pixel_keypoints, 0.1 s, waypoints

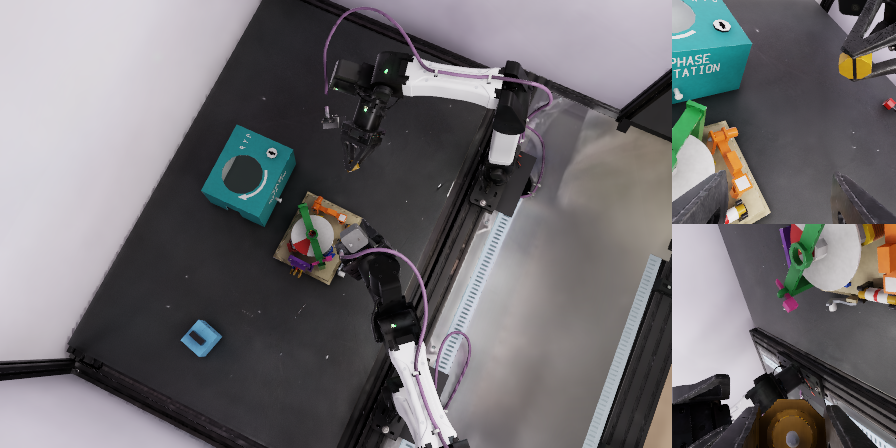R 36 -132 1196, -30 88 37, 44 -22 87, 25. L 43 15 1153, -33 -73 60, 81 -54 -22, 44. Camera 1369, 0 -22 -98

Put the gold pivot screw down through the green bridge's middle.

R542334466522416469527416450 L546567508535479476514498484
